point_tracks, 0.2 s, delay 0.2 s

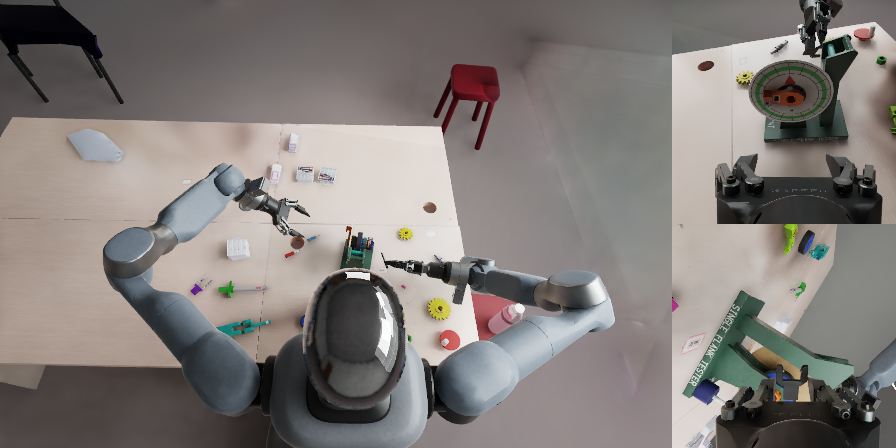R 169 124 1243, -97 -15 21, -21 -3 -98, 35. L -99 6 1257, 70 43 57, -19 88 -44, 76. Camera 1247, 1 -52 -85
0: (426.8, 269.0, 1.218)
1: (389.4, 262.0, 1.270)
2: (388.1, 263.2, 1.217)
10: (276.3, 209.1, 1.189)
11: (302.1, 239.2, 1.236)
12: (308.8, 213.1, 1.278)

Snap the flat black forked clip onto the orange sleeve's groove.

0: (417.7, 264.2, 1.237)
1: (382.5, 251.4, 1.274)
2: (382.3, 250.3, 1.255)
10: (276.4, 209.1, 1.189)
11: (302.2, 239.2, 1.236)
12: (308.8, 213.2, 1.278)
